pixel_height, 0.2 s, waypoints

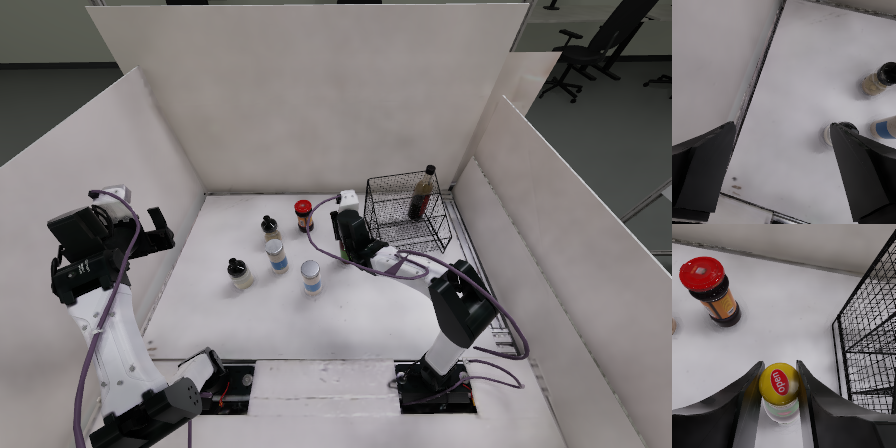R 20 664 550, -17 33 93, 98 -7 20, 31. L -466 512 381, -25 46 85, 96 0 28, 92. Camera 850, -1 77 63, 100 1 0

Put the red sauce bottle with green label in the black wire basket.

R344216218506500505469 L148237338500500500500
